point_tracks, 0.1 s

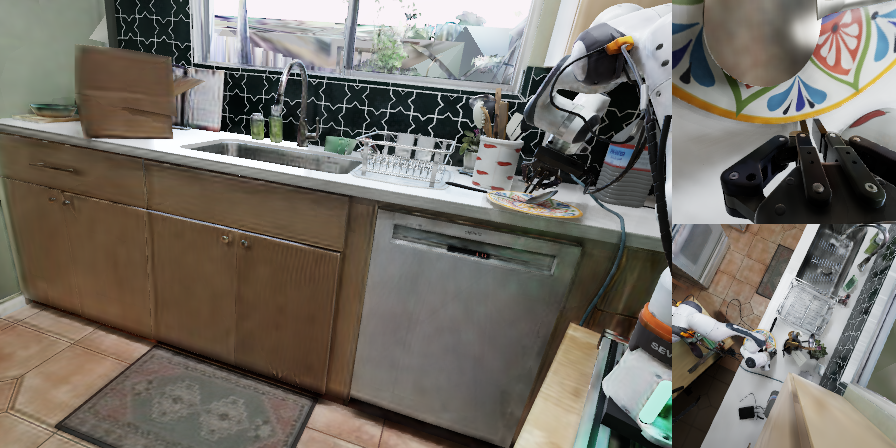R 649 -111 1238, -23 74 64, -82 -50 28, 13. Camera 286, 10 -93 -35
0: (549.8, 160.9, 1.162)
1: (533.2, 193.3, 1.234)
2: (523.8, 188.7, 1.243)

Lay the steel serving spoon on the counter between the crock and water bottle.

0: (551.5, 161.1, 1.148)
1: (535.5, 193.9, 1.220)
2: (525.7, 189.6, 1.229)
